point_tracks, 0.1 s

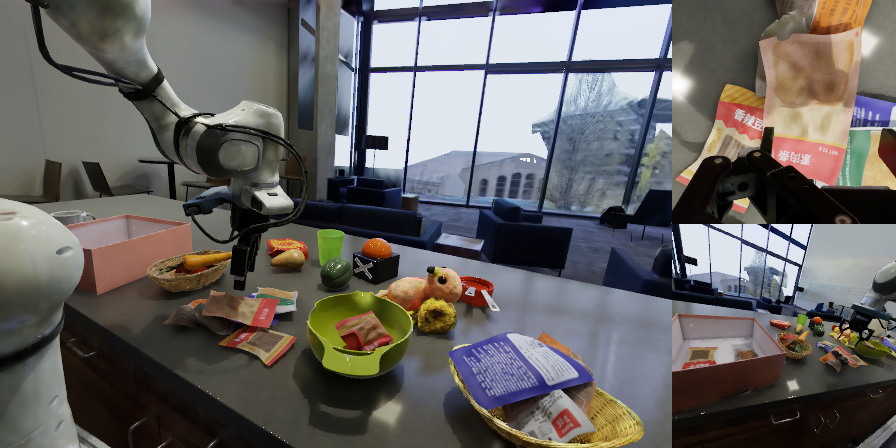R -191 115 680, -18 93 31, -1 -31 95, 78. Camera 382, 4 -97 -23
0: (250.1, 225.2, 0.644)
1: (237.9, 290.8, 0.634)
2: (250.1, 268.5, 0.727)

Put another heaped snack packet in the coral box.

0: (250.0, 230.8, 0.638)
1: (237.9, 297.1, 0.628)
2: (249.5, 273.7, 0.721)
